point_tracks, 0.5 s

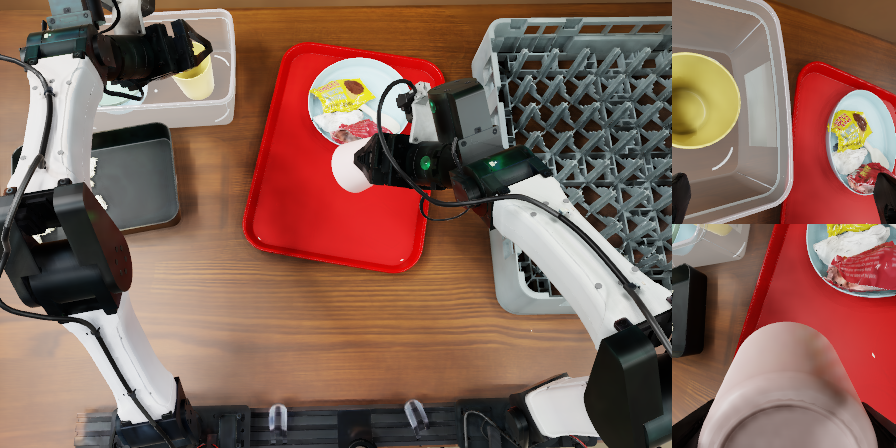R 60 -90 808, -58 -13 81, 81 2 58, 64. L -231 -254 854, 46 -28 84, 85 -14 -51, 88. Camera 914, 0 -32 -95
0: (439.2, 164.5, 0.712)
1: (354.9, 158.1, 0.784)
2: (400.3, 163.3, 0.833)
10: (121.0, 58.3, 0.753)
11: (209.5, 45.0, 0.827)
12: (158.0, 65.8, 0.882)

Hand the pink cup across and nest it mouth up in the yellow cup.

0: (420.6, 134.3, 0.783)
1: (334.9, 114.3, 0.789)
2: (340.5, 124.9, 0.830)
10: (149.7, 113.2, 0.750)
11: (232.4, 56.3, 0.742)
12: (224.0, 97.1, 0.848)
